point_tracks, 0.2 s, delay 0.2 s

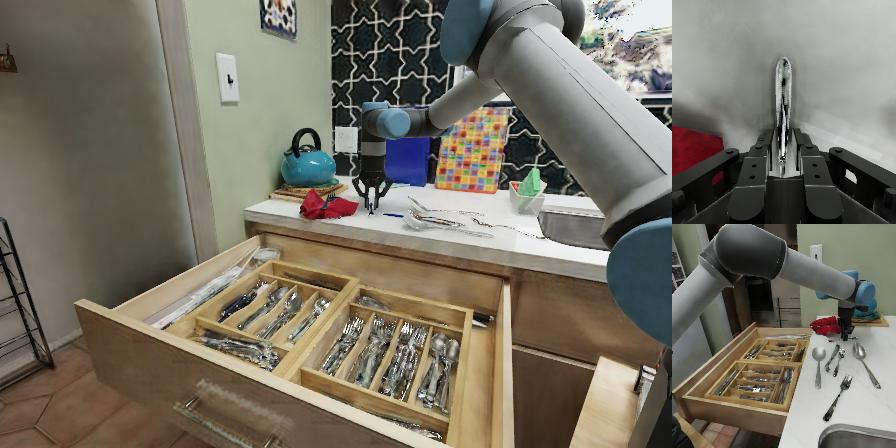R 114 -65 1038, 1 95 32, 100 1 -6, 17. Camera 301, -1 -94 -33
0: (372.7, 165.9, 0.999)
1: (365.7, 203.5, 1.039)
2: (377.3, 203.6, 1.037)

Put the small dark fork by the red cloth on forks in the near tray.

0: (372.4, 166.0, 0.998)
1: (365.7, 203.6, 1.038)
2: (376.9, 203.7, 1.036)
